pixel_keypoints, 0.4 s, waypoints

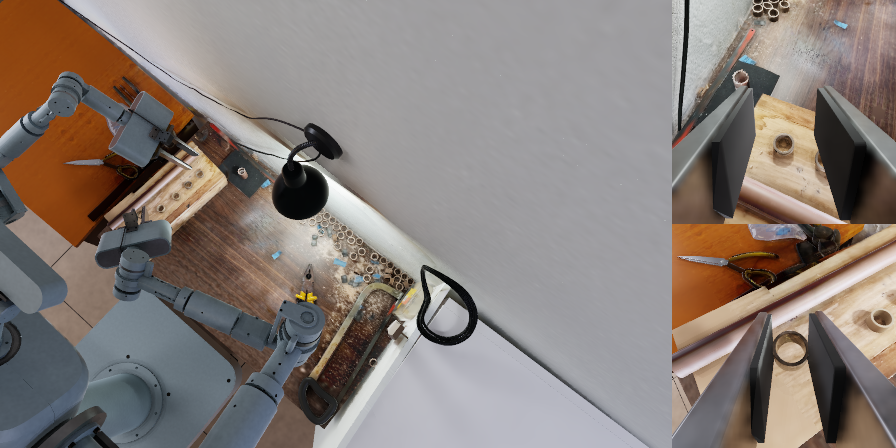R -484 -23 1252, -24 -50 83, 96 -24 13, 19. L -369 -162 1272, 64 45 62, -34 89 -29, 32. Camera 1382, 2 -21 -98

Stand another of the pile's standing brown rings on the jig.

R303526510302490510313486509 L312365500349417500358391500
